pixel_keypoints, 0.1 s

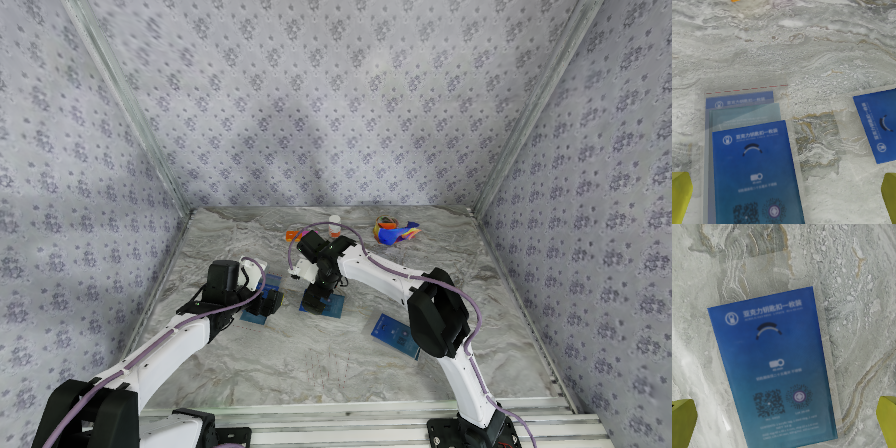R -45 199 833, -21 56 80, 38 -71 59, 92. L -205 181 793, 29 0 96, 92 28 -28, 92. Camera 811, 1 -68 -73

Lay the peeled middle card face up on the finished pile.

R490578527476635507486582523 L401610499447604493412578499
